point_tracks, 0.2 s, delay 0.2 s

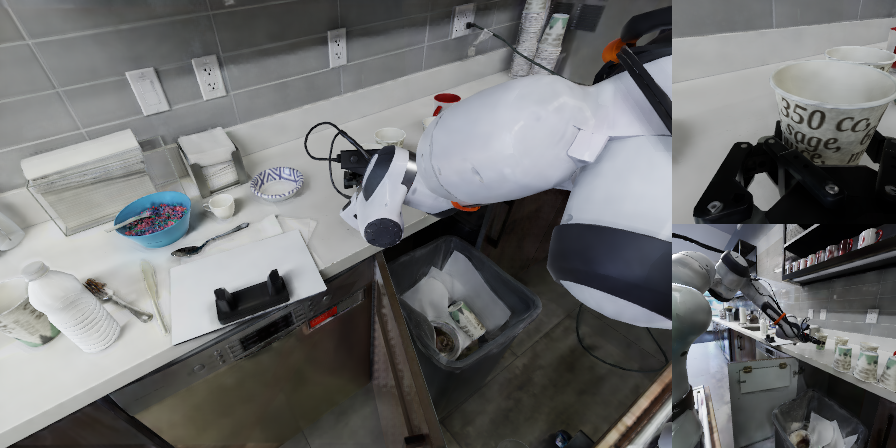R 91 -148 873, 2 -49 87, 100 -3 -4, 74. Camera 538, -6 -75 -66
0: (373.5, 186.2, 0.769)
1: (352.4, 169.7, 0.875)
2: (387.6, 168.5, 0.872)

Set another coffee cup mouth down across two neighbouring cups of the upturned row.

0: (375.1, 185.6, 0.761)
1: (353.8, 169.6, 0.869)
2: (389.6, 168.2, 0.864)
